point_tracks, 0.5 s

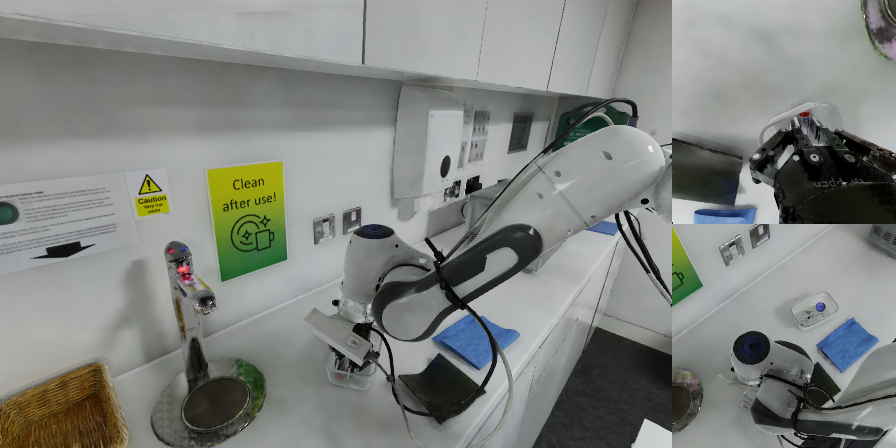R 20 318 713, -14 90 41, -78 -35 51, 25. Camera 555, 1 -94 -33
0: (353.8, 326.8, 0.663)
1: (353.5, 375.0, 0.701)
2: (337.1, 363.1, 0.724)

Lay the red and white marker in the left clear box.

0: (355.0, 324.4, 0.662)
1: (354.8, 373.0, 0.699)
2: (338.1, 361.0, 0.723)
